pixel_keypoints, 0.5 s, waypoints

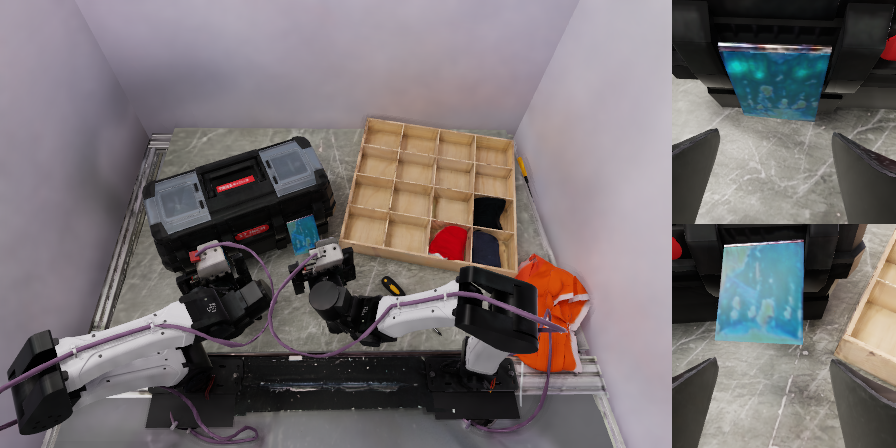R -44 80 921, -31 -71 63, 95 -28 15, 85. L -268 118 911, -41 -53 74, 90 -36 24, 85. Camera 956, 1 -52 -86

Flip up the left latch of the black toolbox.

R494618490454561486501541490 L393633500405563501357593499
